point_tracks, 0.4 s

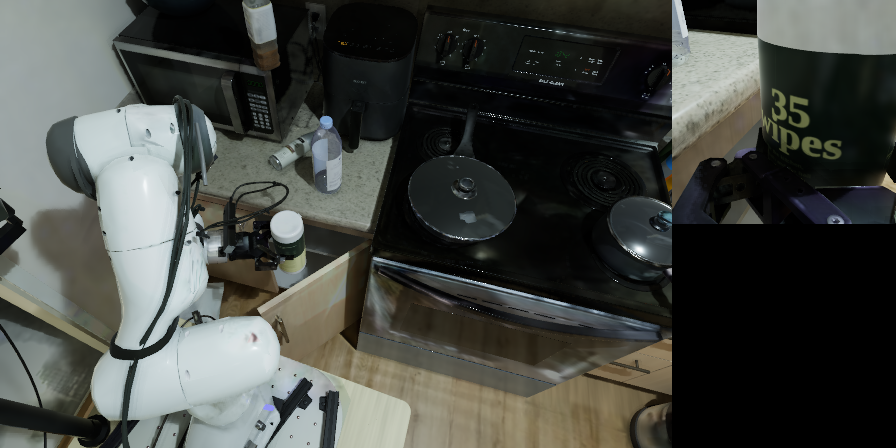R -122 54 1055, 97 -3 23, 16 83 -54, 78. Camera 892, 0 -55 -83
0: (246.5, 245.8, 1.027)
1: (289.8, 229.0, 1.081)
2: (293.1, 259.4, 1.028)

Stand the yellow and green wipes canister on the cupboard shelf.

0: (254.2, 252.8, 1.081)
1: (295.8, 242.6, 1.125)
2: (297.7, 260.1, 1.094)
